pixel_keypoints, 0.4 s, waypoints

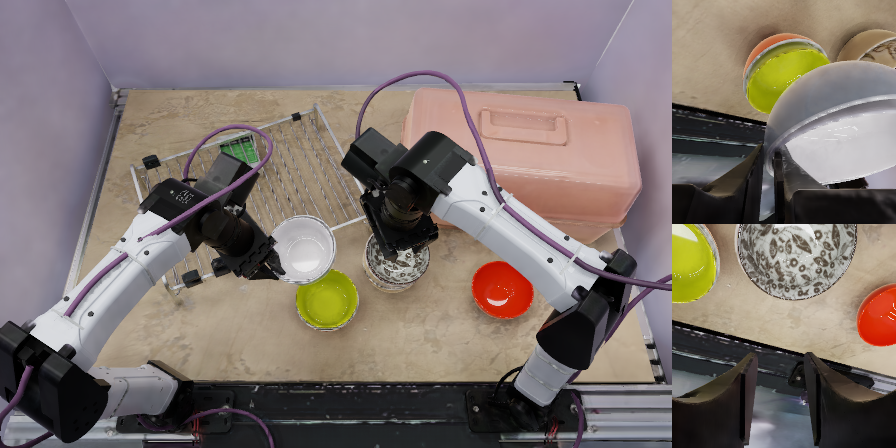R 105 39 826, -1 26 97, 93 -36 11, 34. L -101 75 856, 30 31 90, 73 -68 -1, 9. Camera 966, -2 -48 -88

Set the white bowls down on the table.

R603531521578565521609546516 L363575514400613506390622504
